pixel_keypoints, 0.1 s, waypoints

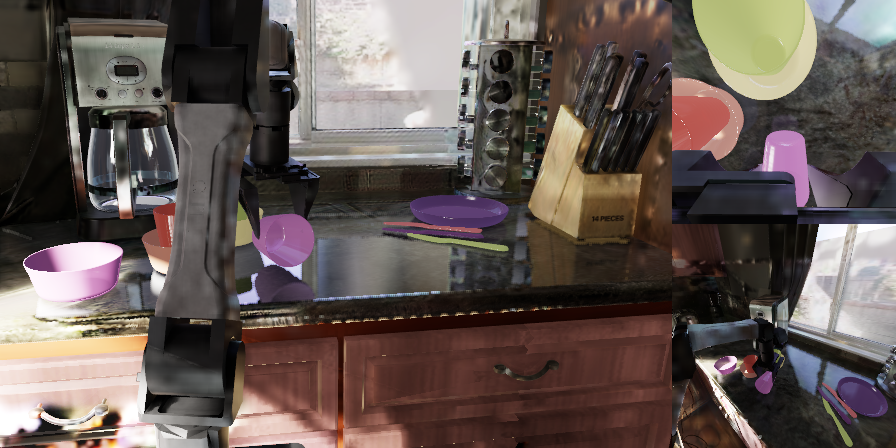R -82 5 850, -6 93 36, 88 -12 46, 65. Camera 298, 0 -96 -27

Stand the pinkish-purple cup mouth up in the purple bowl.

R450382519427511498457493528
